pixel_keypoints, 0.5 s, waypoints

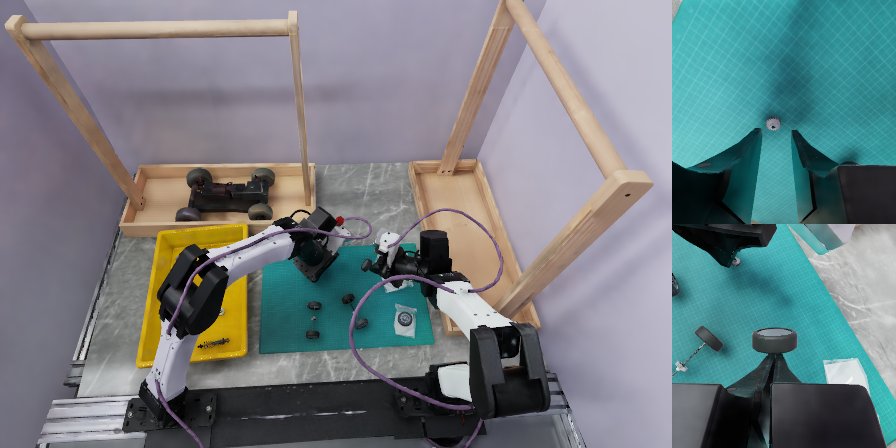R 97 113 978, -80 -11 59, 42 -81 42, 1. L -61 137 1042, 24 36 90, 68 60 -42, 25. Camera 972, 1 -57 -82

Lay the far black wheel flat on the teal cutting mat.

R579577499536568501537561498 L450527462487564431468537468
